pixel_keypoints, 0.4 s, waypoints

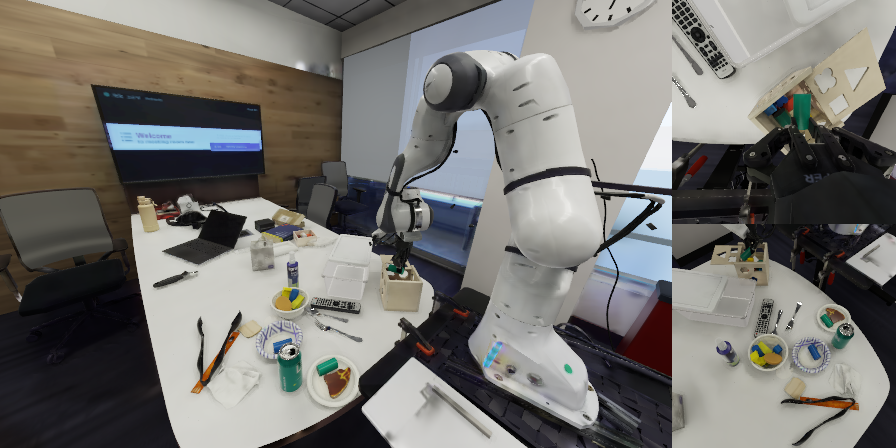R 270 185 954, 3 91 41, 64 -33 70, 27. Camera 650, 2 -94 -34

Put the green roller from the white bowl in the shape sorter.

R565543528561581537564577517
